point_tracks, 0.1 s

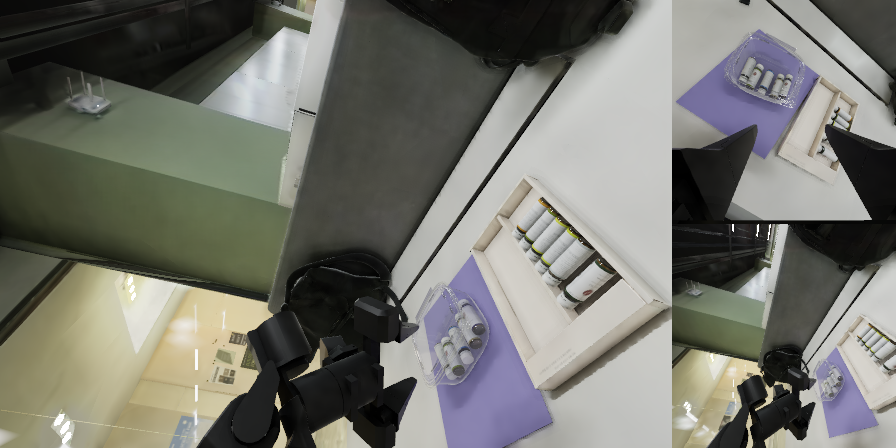R 108 189 453, 80 -6 60, 1 -99 -11, 79. Camera 390, -96 -25 -13
0: (345.7, 386.0, 0.382)
1: (409.9, 387.7, 0.459)
2: (412.0, 322.4, 0.448)

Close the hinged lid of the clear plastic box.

0: (329.5, 380.1, 0.370)
1: (391.7, 379.0, 0.458)
2: (418.7, 327.6, 0.410)
